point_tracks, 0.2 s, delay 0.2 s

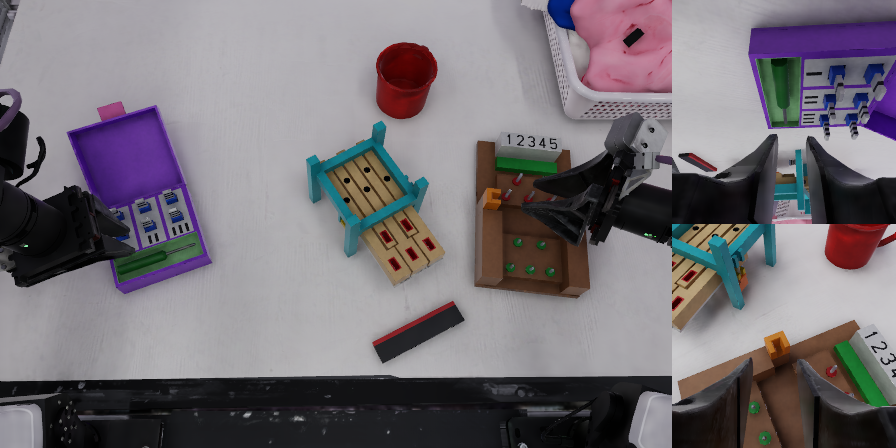R 253 -36 657, -84 -36 42, 51 -78 36, 33. L -268 23 646, 15 32 94, -36 -86 35, 21. Camera 699, 1 -40 -92
0: (642.1, 229.5, 0.607)
1: (530.4, 211.2, 0.648)
2: (546.3, 178.8, 0.667)
10: (54.0, 208.4, 0.534)
11: (113.9, 228.1, 0.654)
12: (121.1, 257.3, 0.639)

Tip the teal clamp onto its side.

0: (642.0, 229.4, 0.607)
1: (530.4, 210.9, 0.648)
2: (546.1, 179.0, 0.667)
10: (77.0, 219.7, 0.467)
11: (135.2, 201.5, 0.588)
12: (135.7, 251.8, 0.585)
